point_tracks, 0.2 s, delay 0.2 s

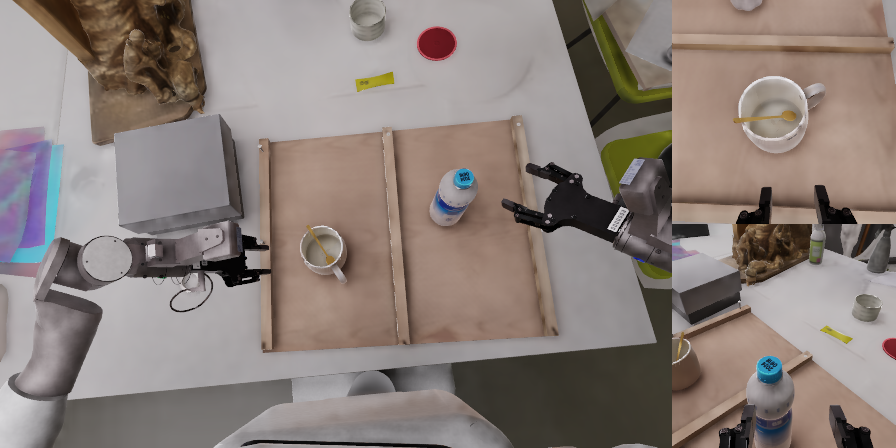R 281 -55 629, -71 -43 56, 59 -79 15, 61. L -132 64 739, 72 8 69, 12 96 -24, 35. Camera 851, -9 -25 -96
0: (608.5, 221.5, 0.562)
1: (508.5, 208.9, 0.623)
2: (536.7, 167.1, 0.635)
10: (197.2, 258.6, 0.656)
11: (262.9, 275.5, 0.733)
12: (260.3, 245.0, 0.746)

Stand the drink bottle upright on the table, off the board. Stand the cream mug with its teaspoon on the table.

0: (575.6, 215.6, 0.565)
1: (478.7, 207.5, 0.625)
2: (504.7, 164.7, 0.638)
10: (249.4, 244.1, 0.649)
11: (302.5, 277.2, 0.723)
12: (308.8, 246.8, 0.736)
